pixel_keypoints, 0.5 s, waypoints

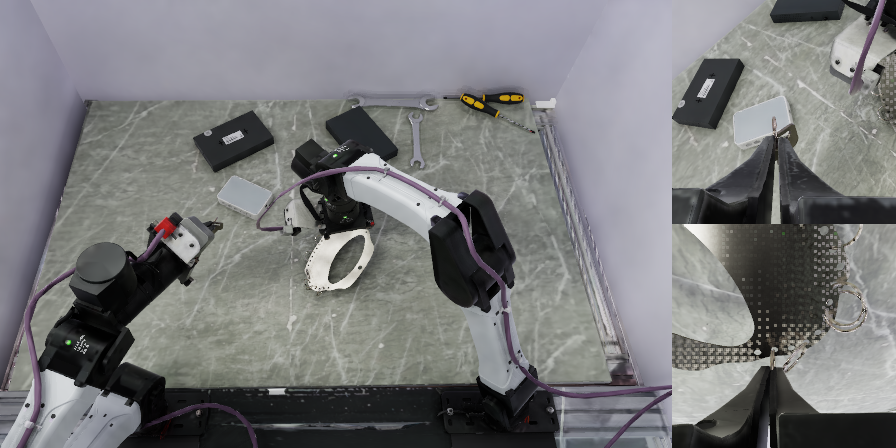R 56 2 1014, 8 36 93, -18 -91 37, 1. L -199 7 797, 57 -63 53, 73 68 2, 3. Camera 952, 3 -51 -86

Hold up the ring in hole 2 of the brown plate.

R529454418516495431517483428 L314586500377513500368501500
